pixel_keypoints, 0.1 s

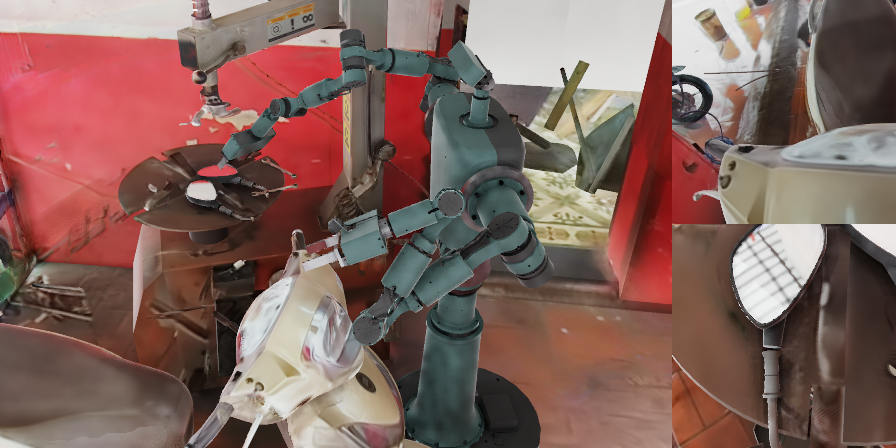R -314 -193 2321, -54 48 69, 62 -33 71, 86. L -46 61 1441, -93 35 13, 3 -28 96, 86. Camera 1334, 0 -83 -56

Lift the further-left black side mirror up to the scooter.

R411398508383441509407423508 L534515500477535500474562500
